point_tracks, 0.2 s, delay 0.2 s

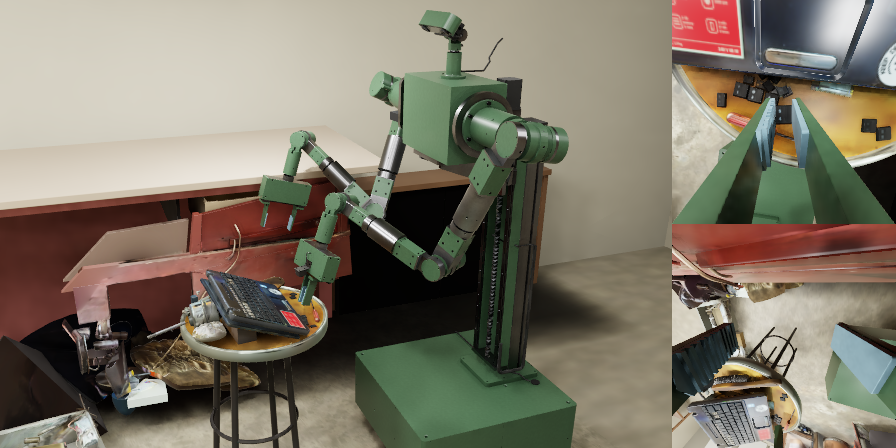R -192 1 2278, -26 94 23, 89 14 43, 86. L -86 208 1949, -29 95 15, -52 -29 81, 15. Camera 909, 0 -94 -34
0: (285.5, 189.1, 2.250)
1: (261.2, 222.0, 2.255)
2: (291.6, 226.5, 2.301)
10: (317.1, 258.6, 1.931)
11: (301.9, 296.9, 1.964)
12: (307.9, 301.6, 1.935)

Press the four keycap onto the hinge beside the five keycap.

0: (285.6, 189.1, 2.250)
1: (261.2, 222.0, 2.255)
2: (291.7, 226.5, 2.301)
10: (305.5, 245.8, 1.879)
11: (284.8, 284.2, 1.899)
12: (287.9, 287.1, 1.882)
